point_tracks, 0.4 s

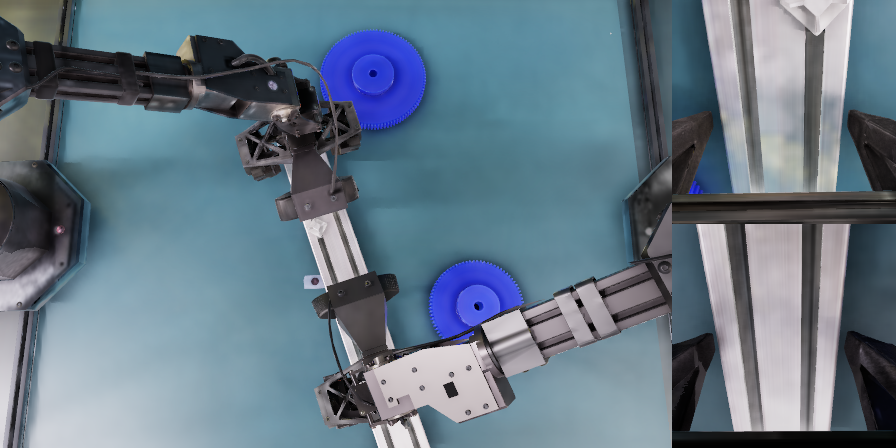R 59 202 735, 3 23 97, 95 -31 4, 72. L -42 -91 808, 4 22 97, -95 30 -3, 73. Camera 787, -3 -23 -97
0: (388.0, 388.2, 0.619)
1: (347.7, 396.2, 0.733)
2: (417.3, 372.7, 0.737)
10: (296.1, 124.6, 0.691)
11: (273.4, 168.6, 0.806)
12: (337.6, 148.4, 0.809)

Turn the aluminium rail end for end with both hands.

0: (389.4, 386.7, 0.620)
1: (349.2, 394.8, 0.735)
2: (419.6, 371.4, 0.738)
10: (294.5, 125.8, 0.693)
11: (271.3, 169.4, 0.808)
12: (335.6, 149.4, 0.811)
